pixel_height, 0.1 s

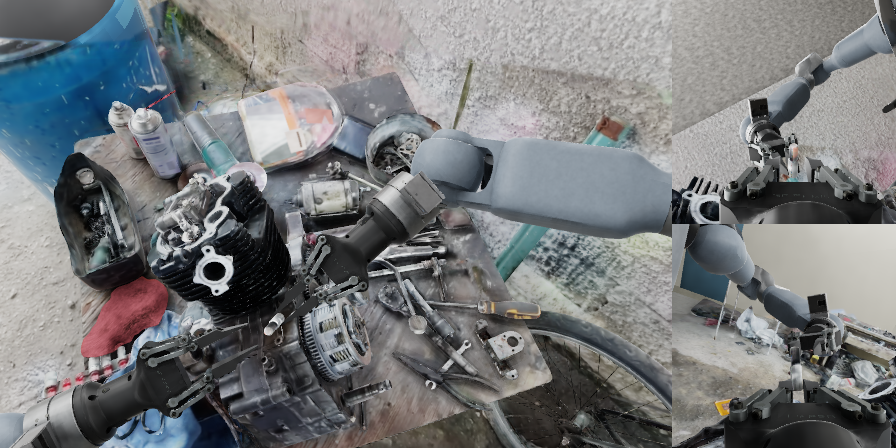R -70 583 193, -75 24 -62, -66 -33 67, 12. L -111 565 160, 90 -8 44, 41 51 -75, 28. Camera 901, 0 87 49, 100 0 0

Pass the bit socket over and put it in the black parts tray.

R281317318500500500488 L261332339500501500499
